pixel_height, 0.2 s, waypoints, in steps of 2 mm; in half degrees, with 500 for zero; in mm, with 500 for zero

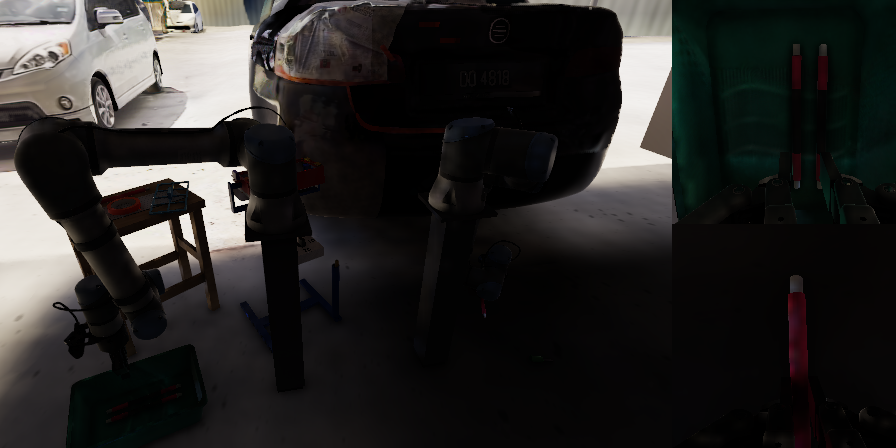R 610 1044 1259, 9 91 39, 98 0 -21, 13. L -600 913 757, 0 100 0, -45 0 89, 22. Camera 1096, 0 49 87, 100 0 0

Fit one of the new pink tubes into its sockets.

R482294027500500500488 L125371092500500500499
